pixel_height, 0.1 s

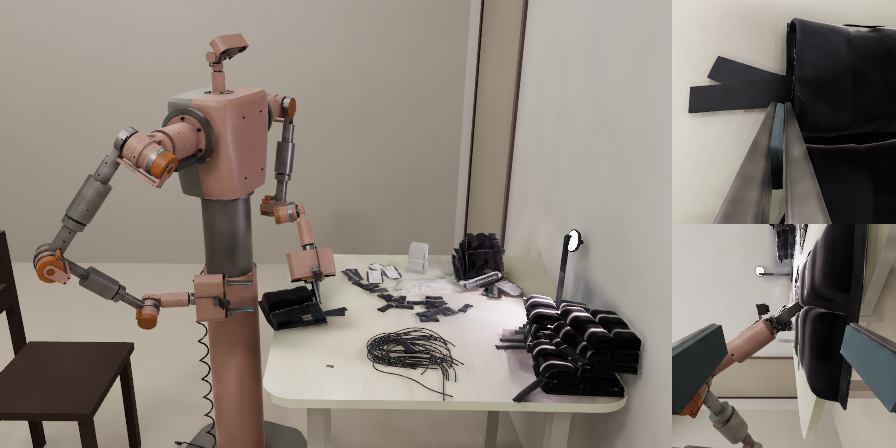R -261 849 1693, 99 0 12, 0 100 -1, 78. L -53 884 1732, 20 82 -54, -94 0 -34, 0. Camera 917, 0 34 94, 100 0 0

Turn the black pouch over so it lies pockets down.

R249296068500500500500 L318300035500500501501
